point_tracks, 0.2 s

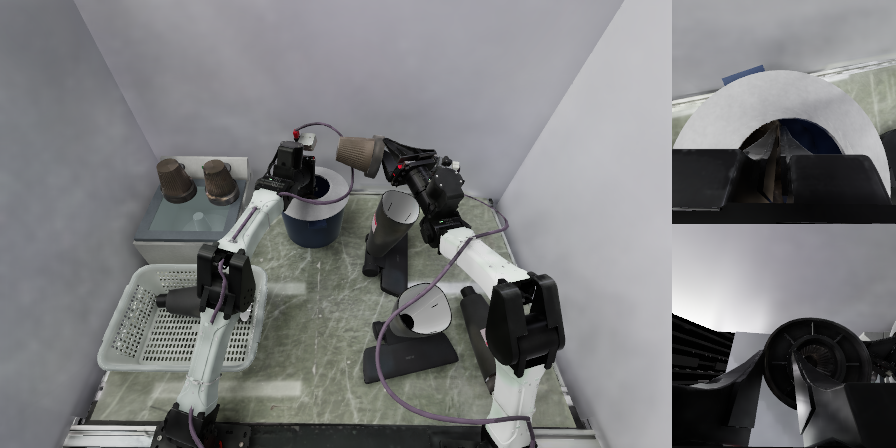R 121 -184 783, -36 -85 39, -25 49 83, 31. L -71 -133 993, 29 -35 89, 96 13 -26, 5. Camera 867, 2 -63 -78
0: (409.5, 187.4, 0.736)
1: (391.0, 139.6, 0.762)
2: (382.9, 154.3, 0.804)
10: (296.6, 190.4, 0.886)
11: (316.3, 180.6, 0.989)
12: (308.6, 179.8, 0.996)

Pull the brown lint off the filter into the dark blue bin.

0: (408.9, 187.7, 0.736)
1: (387.6, 144.6, 0.775)
2: (384.4, 150.4, 0.791)
10: (297.4, 191.6, 0.884)
11: (319.3, 182.3, 0.986)
12: (307.0, 181.0, 0.996)
